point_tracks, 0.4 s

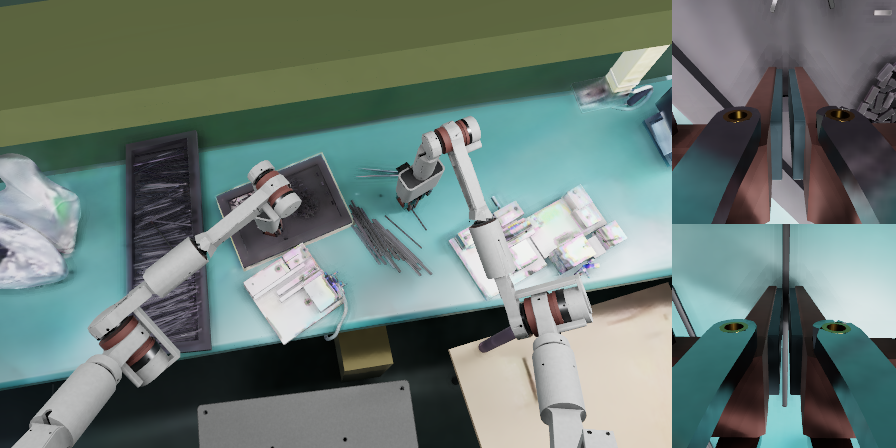R 162 -44 1410, -1 29 96, 85 -51 16, 3. L -128 9 1387, -1 30 95, 23 -93 29, 3. Camera 1342, 1 -30 -95
0: (417.2, 184.8, 1.295)
1: (405.8, 206.5, 1.408)
2: (414.6, 201.2, 1.412)
10: (271.6, 210.2, 1.272)
11: (277.9, 223.0, 1.390)
12: (275.2, 233.0, 1.383)

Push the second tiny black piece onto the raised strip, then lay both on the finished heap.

0: (418.0, 184.1, 1.283)
1: (406.7, 206.3, 1.396)
2: (415.3, 201.3, 1.399)
10: (271.5, 209.2, 1.268)
11: (277.7, 222.8, 1.386)
12: (275.1, 232.2, 1.380)
